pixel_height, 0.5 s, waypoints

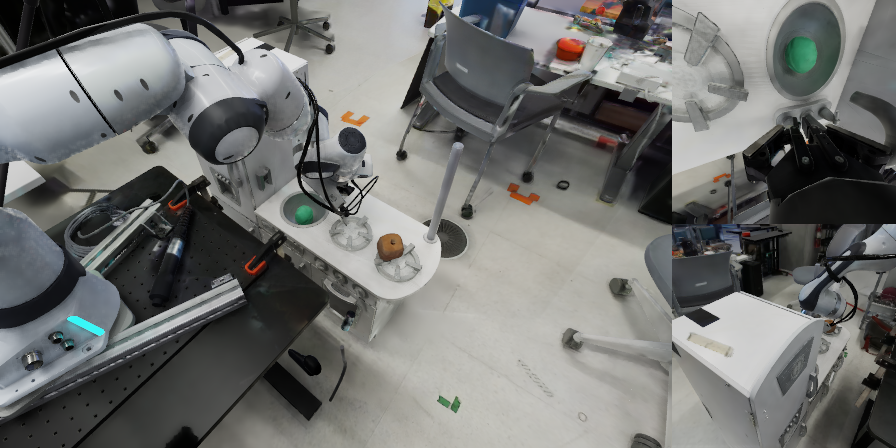R -6 836 823, -14 89 43, -73 -39 56, 13. Camera 900, 0 78 62, 100 0 0

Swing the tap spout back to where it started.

R333186064500501499522
